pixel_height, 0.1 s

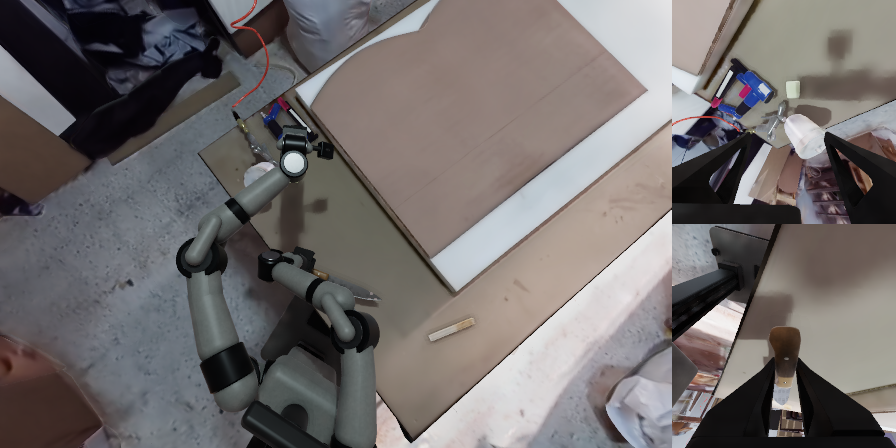R -88 1071 47, 27 95 -16, 34 6 94, 24. L -130 912 378, -17 98 13, -7 12 -99, 89. Camera 1128, 0 98 18, 100 0 0

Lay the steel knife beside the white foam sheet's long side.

R312274074501498499476 L292156216500500500499
